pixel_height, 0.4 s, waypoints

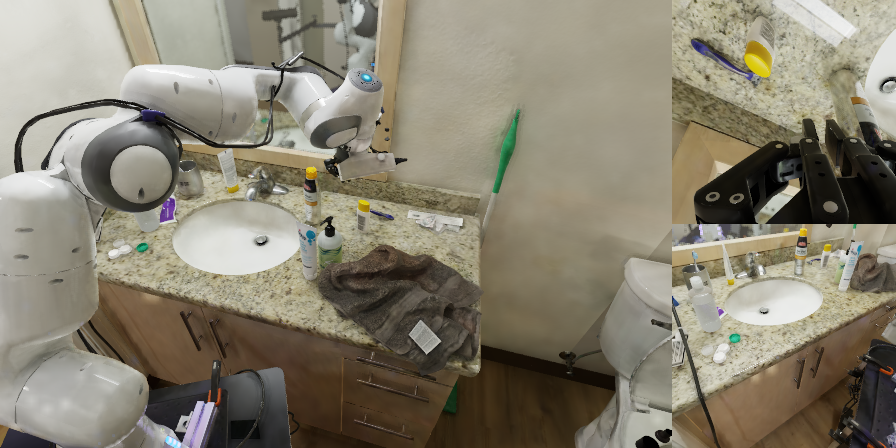R 26 577 839, -9 92 37, -96 3 -29, 14. Camera 790, 0 67 75, 100 0 0

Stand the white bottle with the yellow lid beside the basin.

R367186191499472501560
